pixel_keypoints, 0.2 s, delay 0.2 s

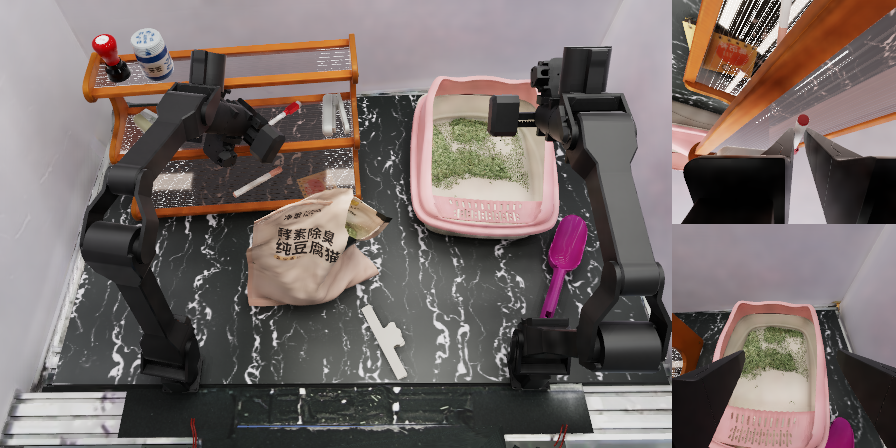R 332 -190 876, 4 -34 94, 100 0 -5, 86. L -140 -194 1038, 46 -6 88, -71 -63 32, 7. Camera 951, -4 -53 -85

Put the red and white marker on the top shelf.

R725346500667330500732329500 L386351489424355487432364488
